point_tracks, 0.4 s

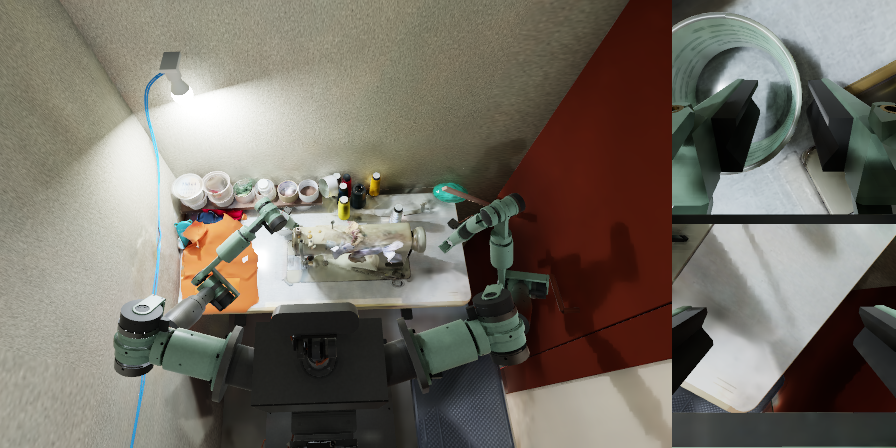R 410 51 1378, 0 22 98, 75 -64 14, 75. L -186 8 1572, 14 21 97, 90 39 -22, 28. Camera 1428, -1 -48 -88
0: (463.8, 231.7, 1.261)
1: (443.1, 247.2, 1.372)
2: (462.4, 229.7, 1.385)
10: (281.3, 219.5, 1.456)
11: (294.9, 228.5, 1.567)
12: (284.4, 223.8, 1.577)

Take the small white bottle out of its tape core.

0: (463.8, 231.8, 1.261)
1: (443.1, 247.3, 1.372)
2: (462.4, 229.8, 1.385)
10: (278.7, 214.2, 1.425)
11: (293.3, 223.9, 1.535)
12: (281.4, 218.7, 1.547)
